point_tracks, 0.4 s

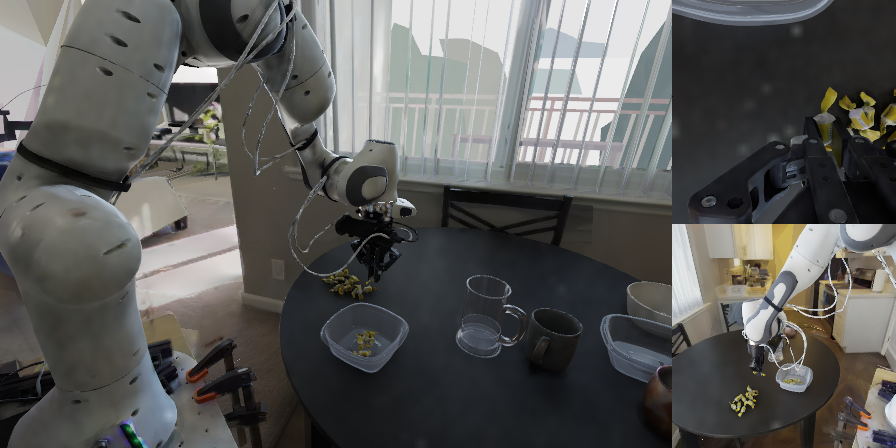R 98 134 938, 0 92 40, -84 -22 49, 14. Camera 584, 0 -92 -40
0: (376.4, 233.8, 0.890)
1: (380.1, 277.9, 0.930)
2: (368.3, 274.1, 0.946)

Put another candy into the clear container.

0: (376.6, 234.2, 0.890)
1: (377.7, 277.5, 0.933)
2: (370.8, 275.2, 0.943)
